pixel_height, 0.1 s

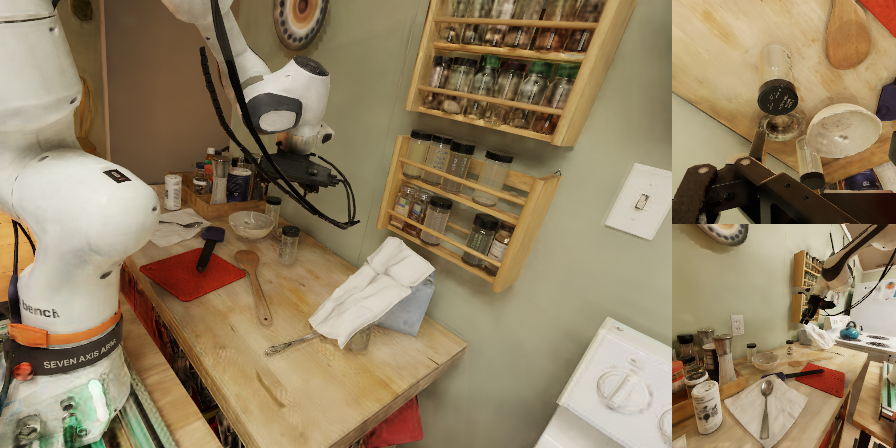R -71 304 865, -7 91 42, -100 -5 -6, 88. Camera 522, 7 37 92, 98 -19 0

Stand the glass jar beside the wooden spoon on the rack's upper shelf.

R287208192524492497500
